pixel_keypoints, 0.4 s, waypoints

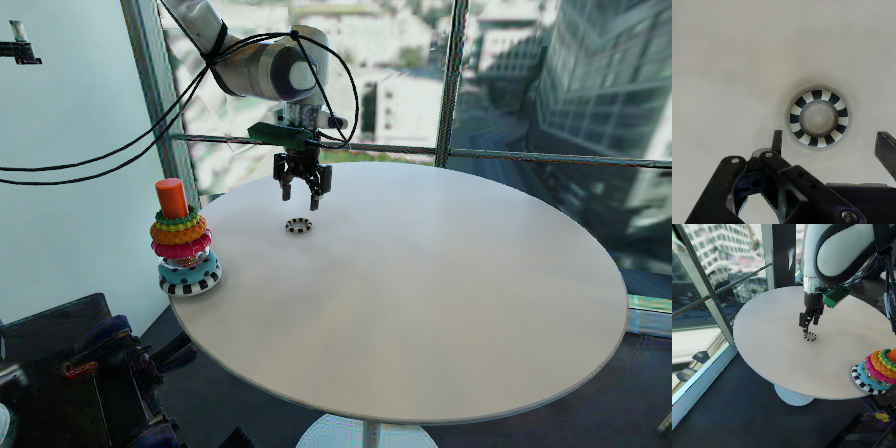R -81 -45 822, -9 92 39, -82 -29 49, 77. Camera 415, 0 -88 -48

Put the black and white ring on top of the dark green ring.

R466415518479501517449485514
